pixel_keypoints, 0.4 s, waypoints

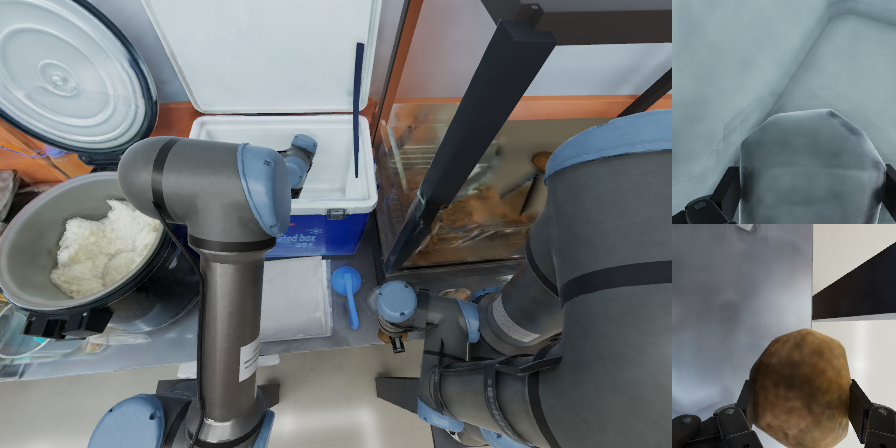R 162 301 806, 16 50 85, 12 84 -52, 61. L -203 0 988, -37 77 53, -58 -63 51, 87. Camera 942, 3 -47 -88

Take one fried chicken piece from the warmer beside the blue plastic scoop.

R552641532548634526556671537 L452458500
